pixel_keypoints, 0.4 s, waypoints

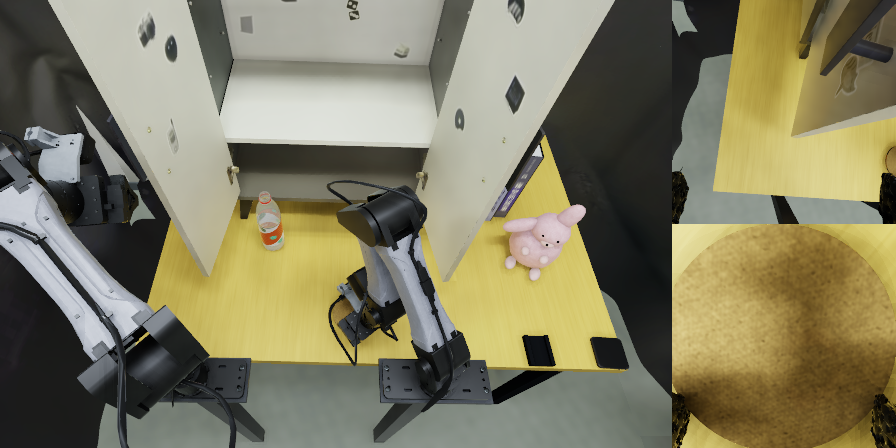R 63 247 1043, -20 35 91, 78 -50 36, 90. L -362 -32 646, 4 -5 100, 99 -9 -5, 94. Camera 1033, 2 -54 -84

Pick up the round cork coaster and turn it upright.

R534620480496645473529619481 L248511506337471485273487510
